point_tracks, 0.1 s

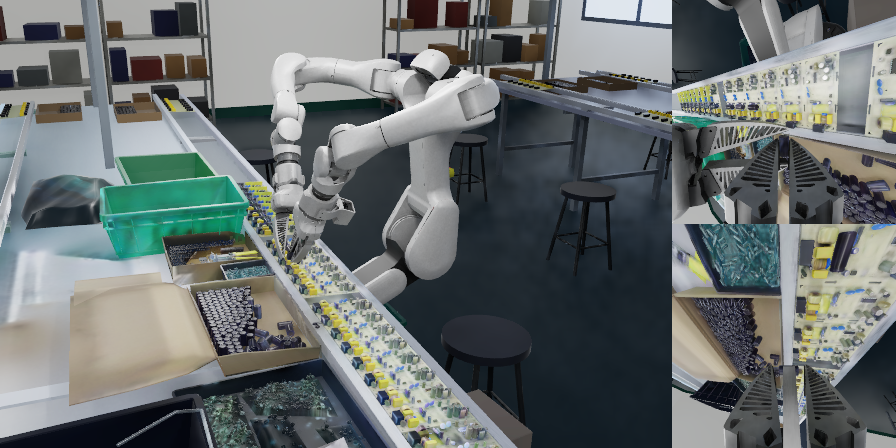R -108 75 1790, 9 94 -32, 93 4 38, 52. L -105 79 1783, -32 64 70, 21 77 -61, 16. Camera 826, 0 -94 -34
0: (290.9, 209.5, 1.828)
1: (280.5, 253.0, 1.776)
2: (307.2, 253.7, 1.804)
10: (308.4, 225.0, 1.699)
11: (296.0, 260.7, 1.772)
12: (293.5, 249.5, 1.794)

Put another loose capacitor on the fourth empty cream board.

0: (290.8, 209.6, 1.828)
1: (284.5, 253.2, 1.780)
2: (303.4, 253.6, 1.800)
10: (308.4, 225.0, 1.699)
11: (295.8, 260.1, 1.773)
12: (293.6, 250.2, 1.792)
